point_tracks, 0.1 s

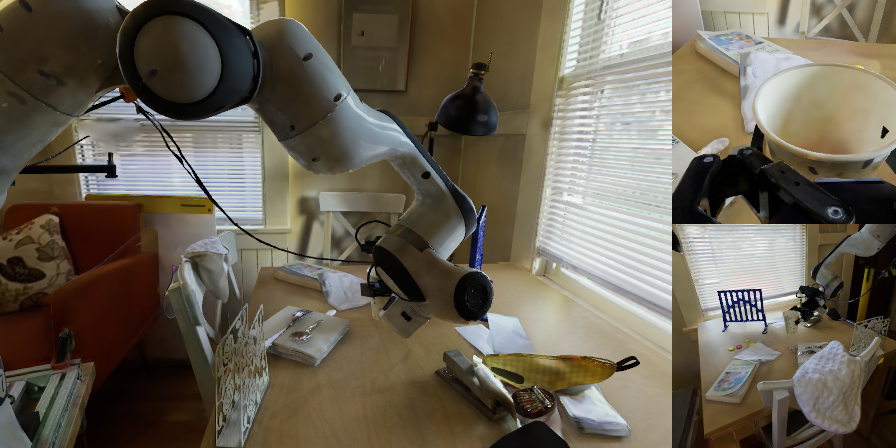R 111 139 851, -24 12 96, 97 -4 24, 81. Camera 440, 2 -97 -23
0: (407.2, 288.1, 0.735)
1: (363.7, 287.4, 0.838)
2: (405.5, 283.9, 0.863)

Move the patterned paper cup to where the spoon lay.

0: (408.4, 288.3, 0.733)
1: (364.4, 287.9, 0.835)
2: (406.2, 284.1, 0.861)
